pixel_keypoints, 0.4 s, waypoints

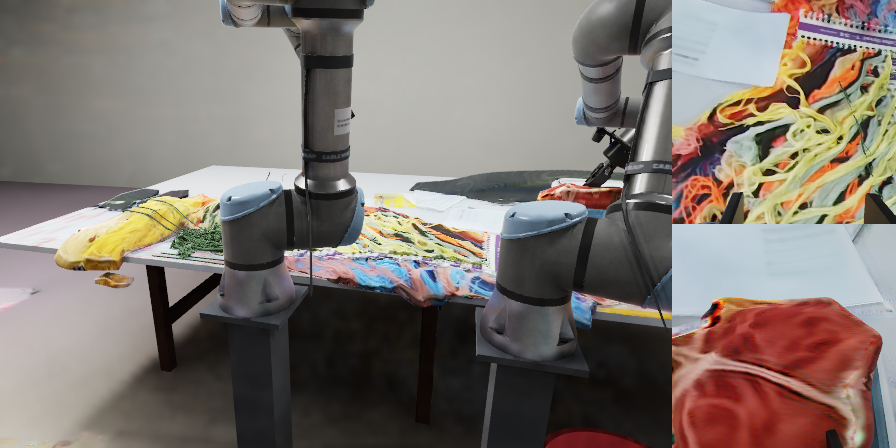R 697 -88 1266, -48 71 51, 47 -28 83, 32. L 36 -284 1192, 51 84 17, -17 29 -94, 72. Camera 425, 0 -95 -31

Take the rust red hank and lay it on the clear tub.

R776417505742467515743464494 L491282500511343497516340503
